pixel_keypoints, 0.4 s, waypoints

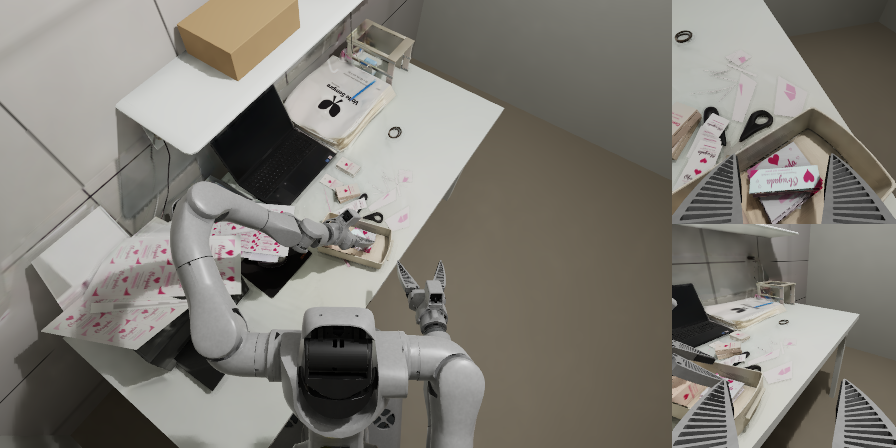R 258 125 1254, -1 -64 77, 100 0 1, 119. L 93 29 1431, 53 -1 85, 59 72 -37, 96. Camera 1374, 0 -46 -89

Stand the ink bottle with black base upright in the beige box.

L485469442512495452493451448
